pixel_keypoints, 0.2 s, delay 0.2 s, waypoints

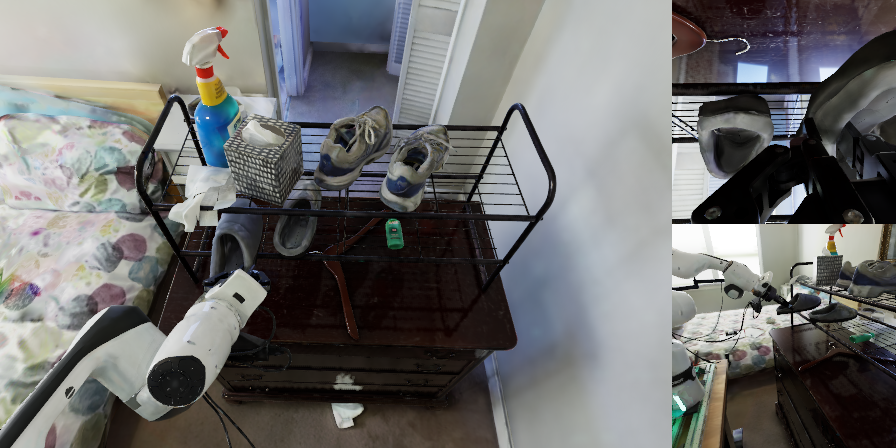R -190 101 780, 2 -27 96, -100 1 2, 20. Camera 903, 1 -60 -80

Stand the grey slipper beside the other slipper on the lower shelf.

R399538594421519582413518583
